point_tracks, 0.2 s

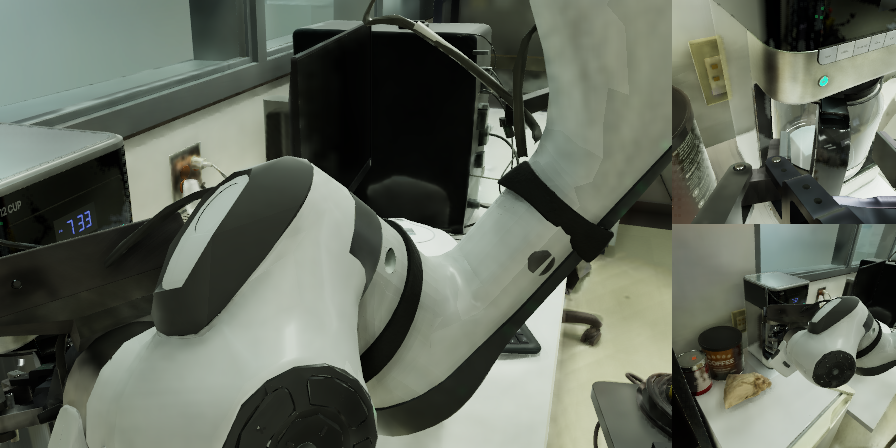R -217 114 525, -60 7 79, 76 -25 60, 63. Camera 522, 0 -93 -38
0: (113.0, 387.6, 0.429)
1: (6.7, 389.5, 0.500)
2: (112.4, 349.6, 0.549)

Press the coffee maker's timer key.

0: (172.3, 304.7, 0.423)
1: (52.7, 339.1, 0.487)
2: (148.6, 301.4, 0.539)
